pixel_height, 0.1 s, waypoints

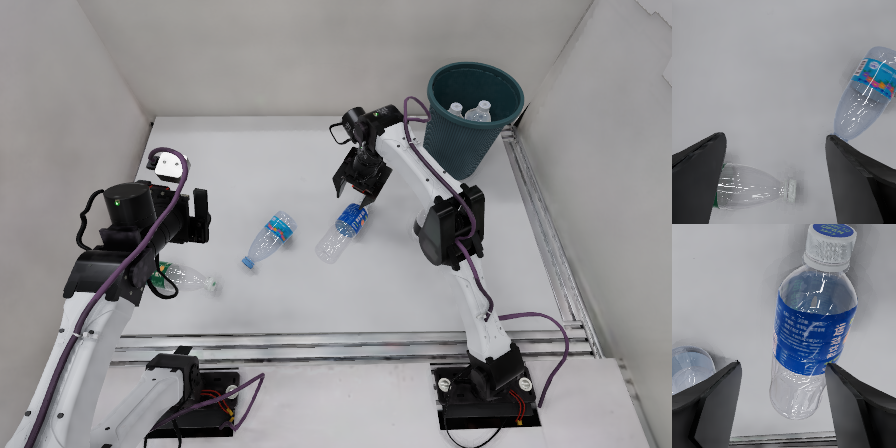R 43 752 531, -11 99 13, 87 16 -47, 56. L -281 609 390, 7 51 86, 99 7 -12, 67. Camera 854, 0 86 52, 100 -1 0

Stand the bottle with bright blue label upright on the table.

R355204093493501493501 L189214245500500500499
